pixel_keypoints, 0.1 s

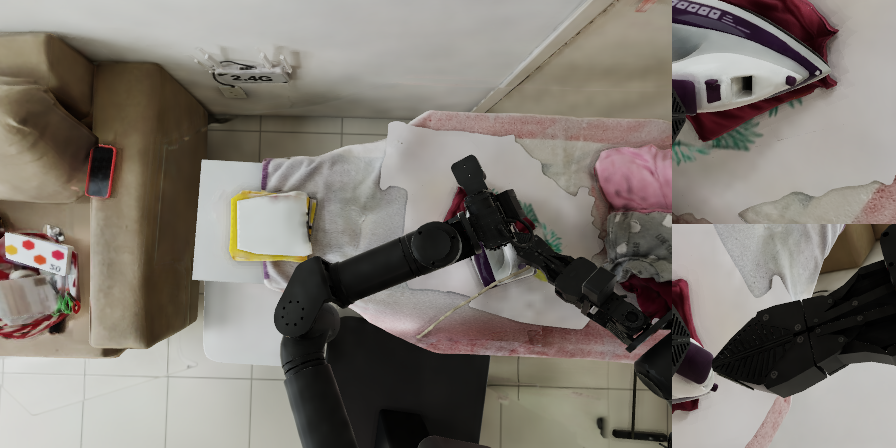R 390 33 926, -57 -55 61, 71 -71 2, 0. L 367 -18 916, 47 3 88, 81 -41 -42, 0. Camera 1089, 0 -4 -100

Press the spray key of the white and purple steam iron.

R728577502675532504682522504 L665483490683480484660494498
